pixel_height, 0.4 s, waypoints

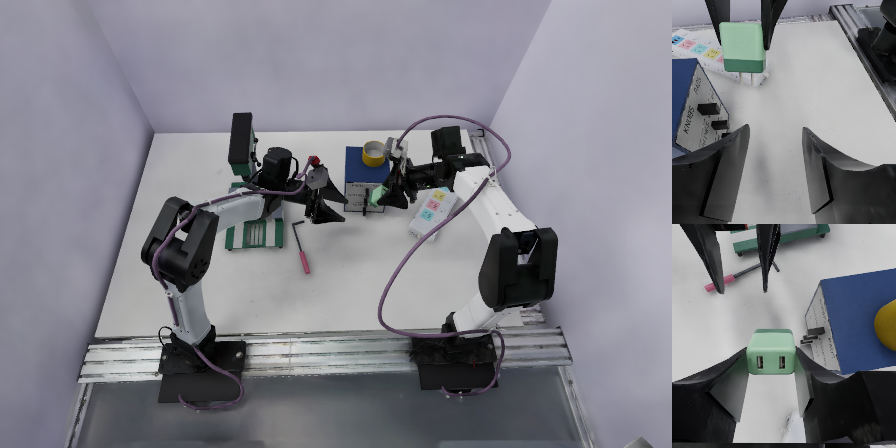R 121 746 528, -87 47 16, 19 1 98, 41. L 21 782 507, 98 15 -13, -13 0 -99, 52. Camera 954, 1 86 51, 100 -1 0

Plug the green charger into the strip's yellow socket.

R427178172484527456459 L341209173499501500501
